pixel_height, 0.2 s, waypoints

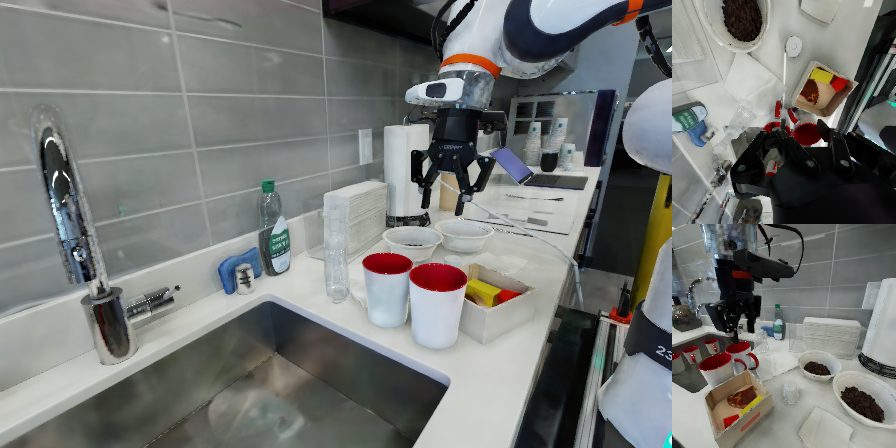R 181 159 555, -15 98 -9, 77 6 -63, 58. Camera 354, -1 31 95, 100 4 0

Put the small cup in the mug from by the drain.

R446202195505528492500
